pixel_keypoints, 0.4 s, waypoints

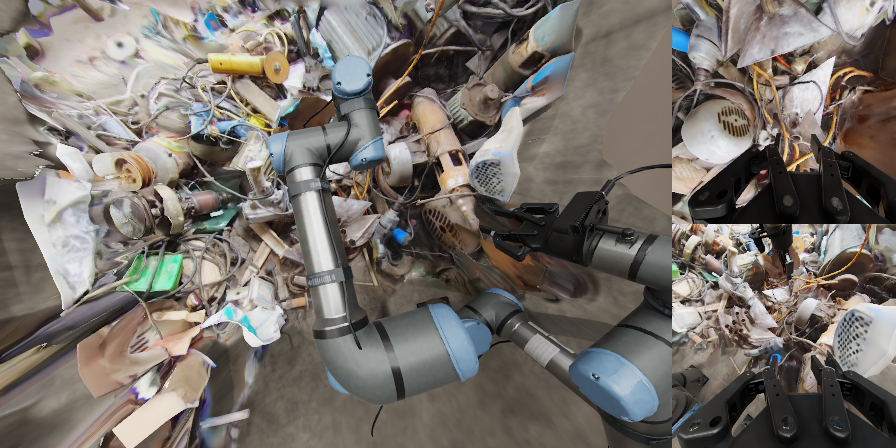R 358 -7 514, -45 -27 85, 68 -72 13, 50. L 48 -263 714, 6 2 100, -91 -42 7, 45. Camera 923, 9 -9 -99

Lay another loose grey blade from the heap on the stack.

R722520500644514499664477501 L515348503505366502526380501
